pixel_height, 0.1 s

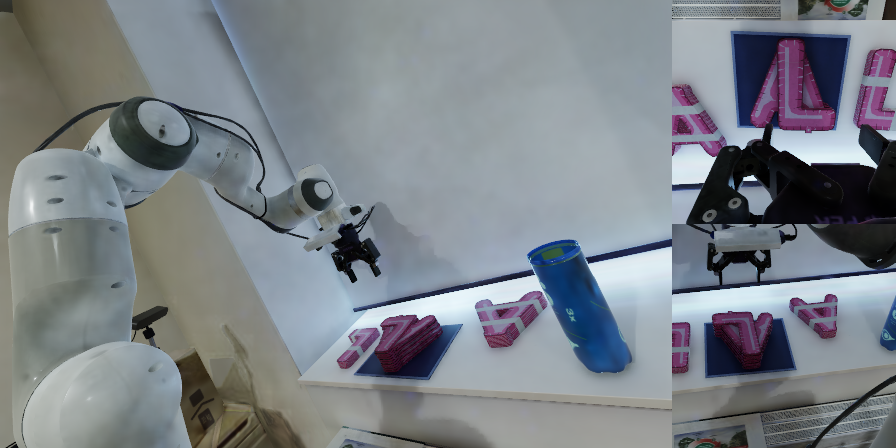R -5 197 870, 0 100 0, -73 0 69, 88. Camera 421, -1 2 100, 89 45 0

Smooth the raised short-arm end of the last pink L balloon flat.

done
